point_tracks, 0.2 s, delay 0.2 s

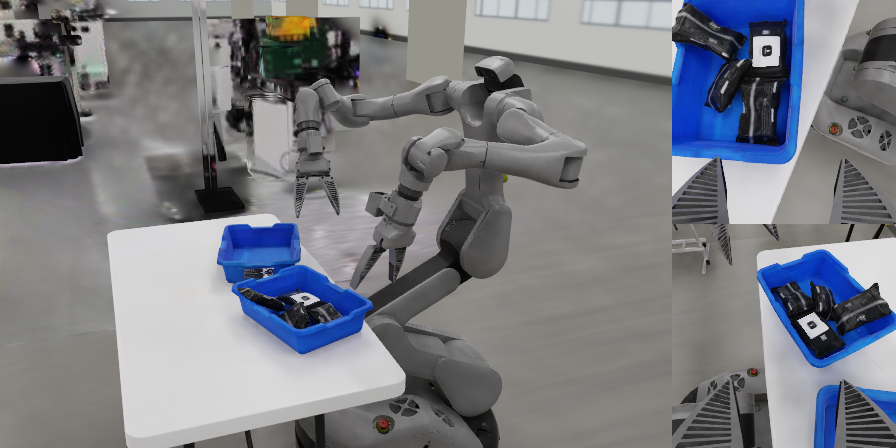R -51 -33 1845, 11 97 -24, -98 7 -18, 106. L 91 138 1564, -30 85 43, 74 -7 67, 119. Base. Camera 808, 0 -94 -34
0: (313.7, 172.4, 1.873)
1: (339.6, 211.0, 1.856)
2: (296.0, 213.8, 1.834)
10: (390.3, 239.2, 1.512)
11: (393.4, 277.4, 1.610)
12: (352.7, 285.2, 1.517)
base: (0.000, 0.000, 0.000)

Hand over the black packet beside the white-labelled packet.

0: (313.6, 172.4, 1.874)
1: (339.5, 211.0, 1.856)
2: (296.0, 213.7, 1.834)
10: (390.4, 239.3, 1.512)
11: (393.4, 277.5, 1.610)
12: (352.8, 285.3, 1.517)
base: (0.020, 0.000, 0.000)
